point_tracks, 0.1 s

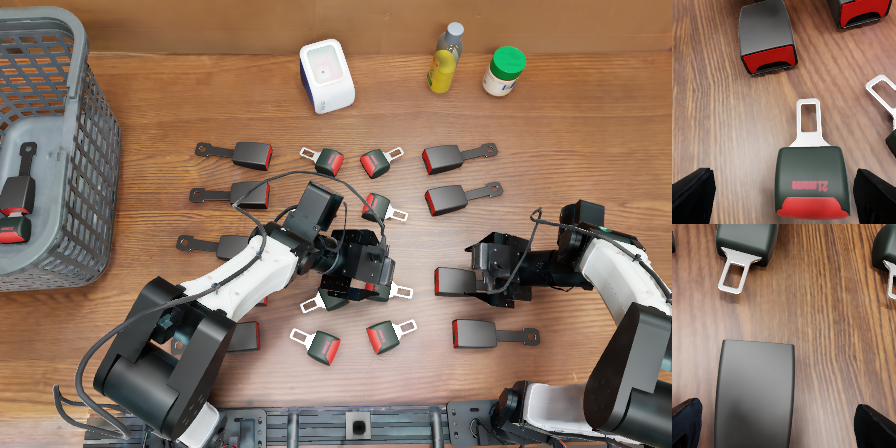R 238 83 849, -69 9 71, 7 -98 19, 72. L 69 84 840, 74 28 61, -22 96 -18, 67. Camera 888, 1 -35 -94
0: (540.7, 269.8, 0.763)
1: (472.1, 298.3, 0.840)
2: (472.7, 245.5, 0.858)
10: (323.5, 255.6, 0.767)
11: (371.0, 297.5, 0.832)
12: (381.2, 248.1, 0.848)

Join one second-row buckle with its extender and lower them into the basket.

0: (540.7, 269.7, 0.763)
1: (472.1, 298.3, 0.840)
2: (472.7, 245.5, 0.858)
10: (321.2, 256.6, 0.779)
11: (367.7, 299.4, 0.842)
12: (377.5, 250.1, 0.862)
